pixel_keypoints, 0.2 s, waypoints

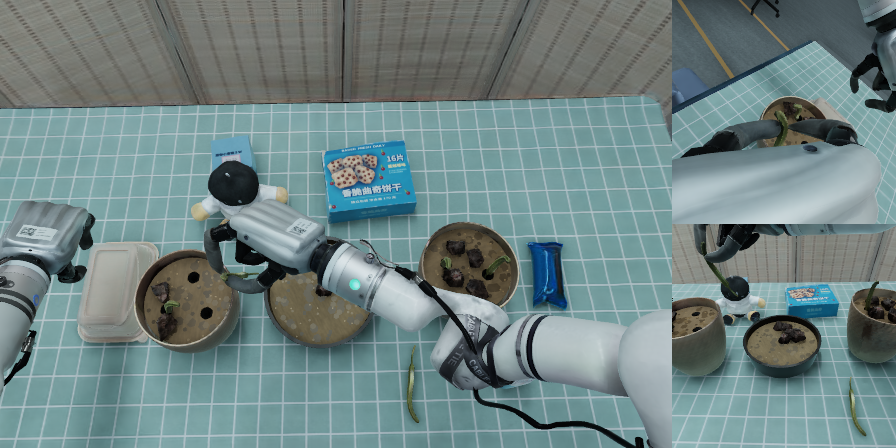R -144 68 625, -69 62 38, -67 -74 1, 5, tips 2 108 112, -8 119 139, -13 84 77, -31 89 70, -47 89 61. L -370 49 710, 1 39 92, -3 -92 39, 25, tips -2 95 123, 15 118 150, 17 85 87, 30 82 75, 47 84 65. Camera 861, -1 -39 -92

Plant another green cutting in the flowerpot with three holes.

R427471534362561503354543506t500500500l500500500 L201503500251527501245575499t500500500i500499500
